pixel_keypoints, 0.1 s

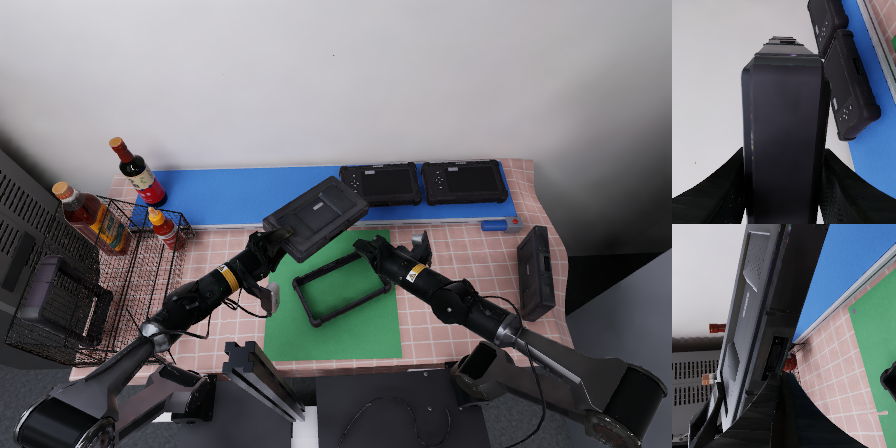R 51 43 800, -69 -38 62, 33 60 73, 0. L -103 31 810, 70 -52 49, -10 60 79, 35. Camera 965, -2 -51 -86

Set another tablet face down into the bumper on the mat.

R579565502530538519534545516 L405583516453541500453534535
